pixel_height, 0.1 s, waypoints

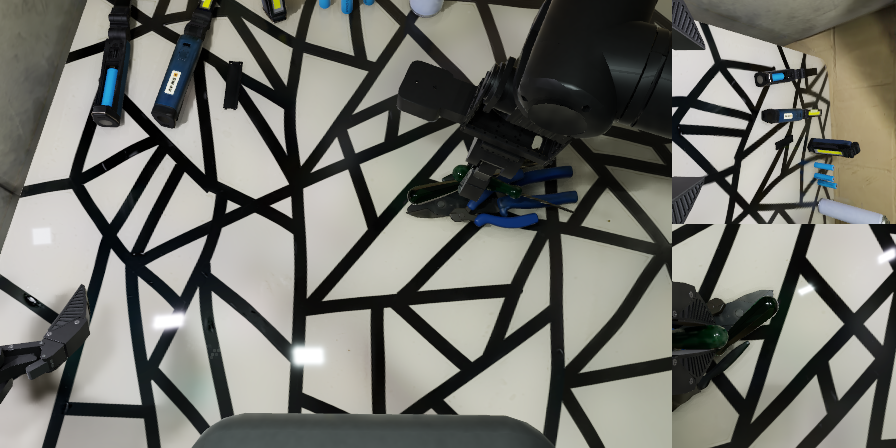R 176 774 265, -2 100 0, 39 1 92, 23. L -336 674 124, 21 56 80, 96 1 -26, 108. Camera 846, -1 97 25, 100 1 0

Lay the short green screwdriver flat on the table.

R474173079501500501477
